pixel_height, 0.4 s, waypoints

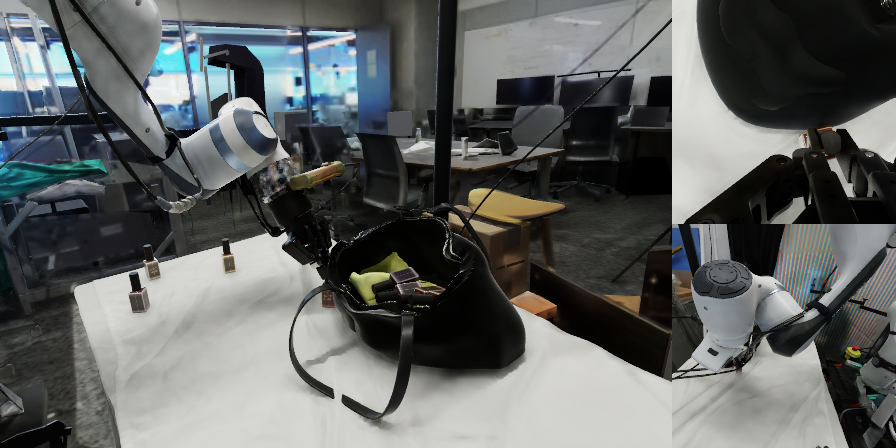R -32 320 686, 45 87 -22, -45 0 -89, 17. Camera 397, -1 32 95, 100 4 0

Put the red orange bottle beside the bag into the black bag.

R314228161515522505483
